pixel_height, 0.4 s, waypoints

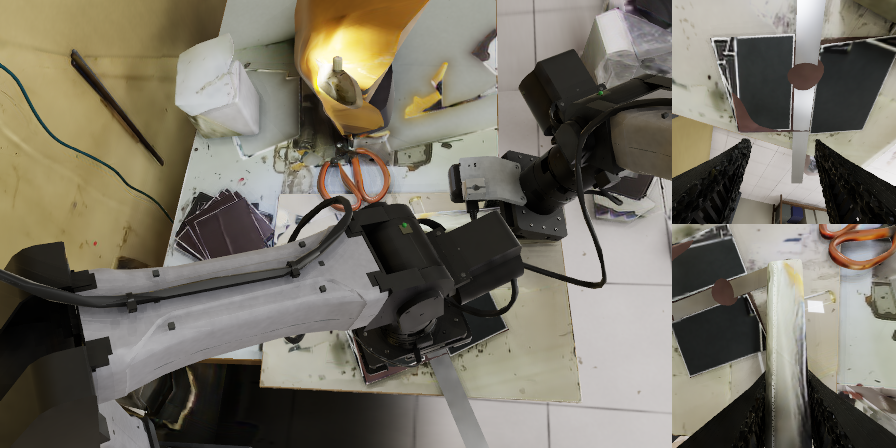R 101 647 303, -47 88 -1, 1 1 100, 34. L -10 622 154, 1 100 1, 96 -1 29, 66. Camera 690, -14 89 44, 99 15 0

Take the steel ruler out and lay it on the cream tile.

R492225044500500500466 L467410056500498501479
